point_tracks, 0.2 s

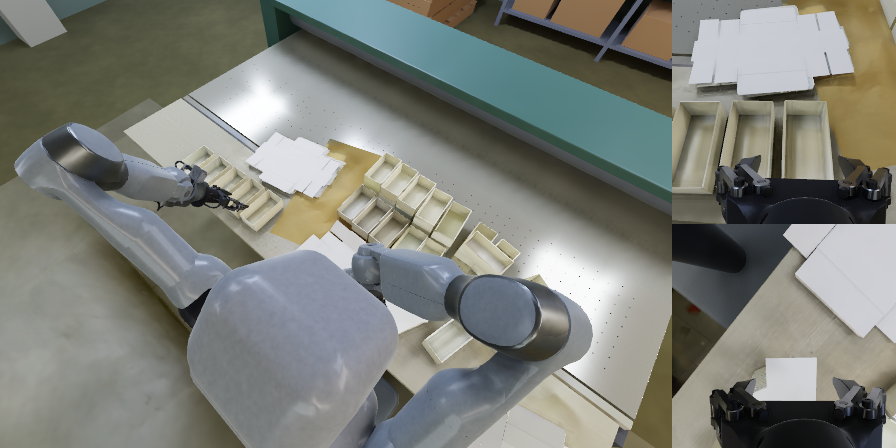R 133 242 968, 17 51 85, 1 -86 51, 89. L -346 -84 1151, 38 5 92, 78 53 -35, 88. Camera 1092, 0 -52 -86
0: (377.8, 291.0, 0.867)
1: (381.4, 322.5, 0.940)
2: (379.1, 286.9, 0.996)
10: (214.8, 196.1, 1.040)
11: (249.5, 208.1, 1.132)
12: (229.2, 193.0, 1.169)

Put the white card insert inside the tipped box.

0: (378.9, 295.1, 0.894)
1: (382.2, 325.7, 0.966)
2: (379.9, 290.7, 1.023)
10: (214.8, 196.0, 1.040)
11: (249.6, 208.1, 1.132)
12: (229.2, 192.9, 1.170)
